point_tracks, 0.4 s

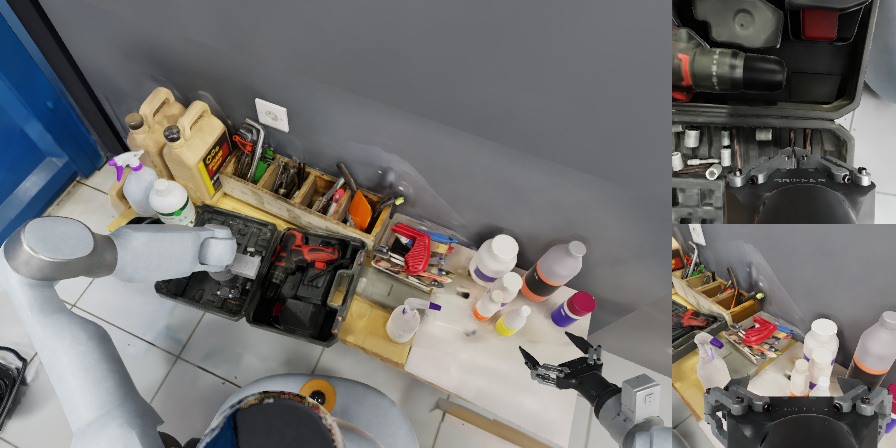R 414 233 919, -25 -37 89, 95 -25 16, 102. L -269 193 1249, -2 49 87, -25 85 -47, 4. Camera 1209, 1 -48 -88
0: (586.1, 380.2, 0.812)
1: (515.0, 348.6, 0.909)
2: (568.3, 330.9, 0.929)
10: (229.5, 277.7, 1.144)
11: (236.2, 298.5, 1.243)
12: (239.3, 290.5, 1.255)

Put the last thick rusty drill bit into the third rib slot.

10: (228.8, 275.2, 1.132)
11: (234.6, 299.1, 1.228)
12: (239.8, 285.9, 1.247)
